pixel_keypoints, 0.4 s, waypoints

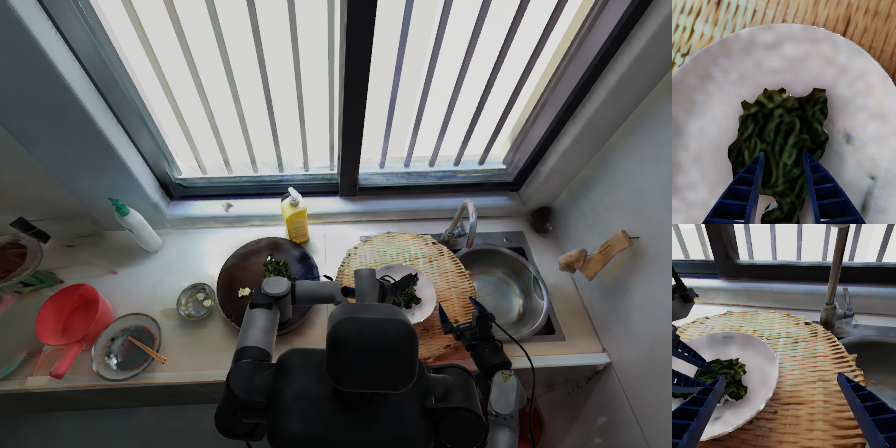R 387 259 1140, -23 -63 74, 97 -19 14, 102. L 223 264 1261, 50 25 83, 44 76 -49, 35. Camera 1244, 1 -55 -84

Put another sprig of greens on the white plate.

R638668500 L542597466561615466551590472
